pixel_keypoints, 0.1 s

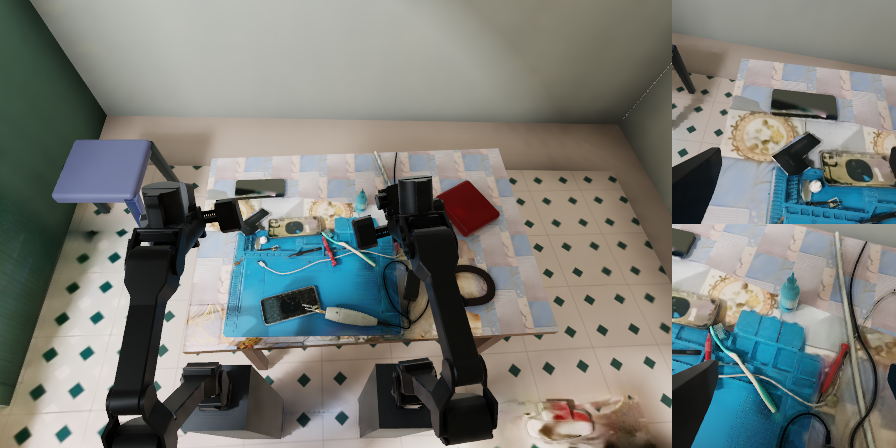R 117 -14 844, -15 -20 97, 96 -25 10, 86. L -274 -33 809, 0 -39 92, 99 -14 -6, 86. Camera 979, 1 -50 -86

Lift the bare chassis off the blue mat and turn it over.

R552524511510532503550496515 L346533480391480473345500485
